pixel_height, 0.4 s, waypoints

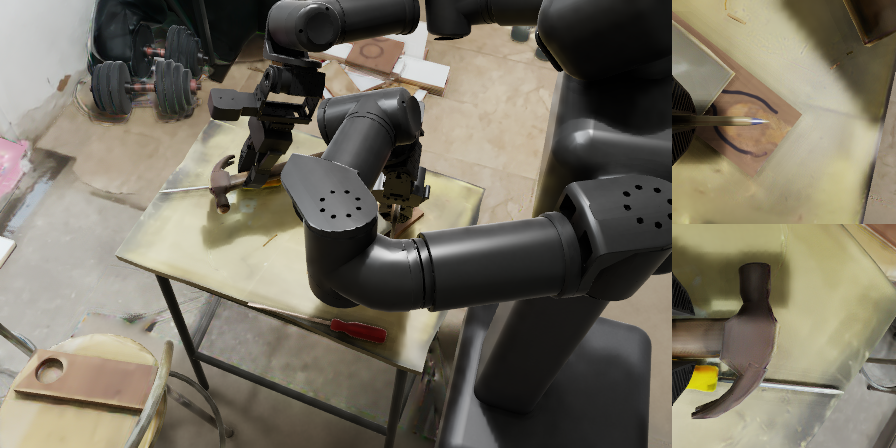R -164 954 771, -41 90 -13, -31 0 95, 31. L 106 954 684, 4 98 19, 98 0 -19, 7. Camera 1023, 0 82 57, 100 0 0

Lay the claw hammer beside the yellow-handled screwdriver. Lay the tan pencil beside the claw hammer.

R250163066501521499469 L373222069500478500493
